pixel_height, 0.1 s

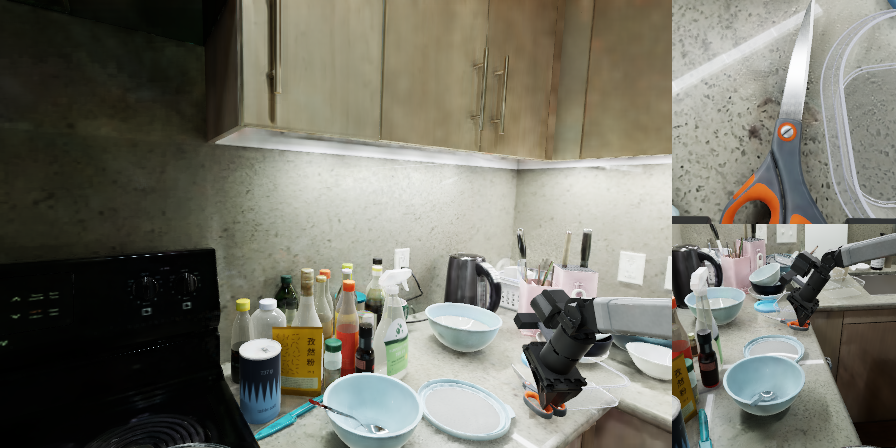R 455 441 640, 0 86 51, 100 -1 1, 17. Camera 475, 0 11 99, 100 -2 0

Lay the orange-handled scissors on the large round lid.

R546388070506499501483
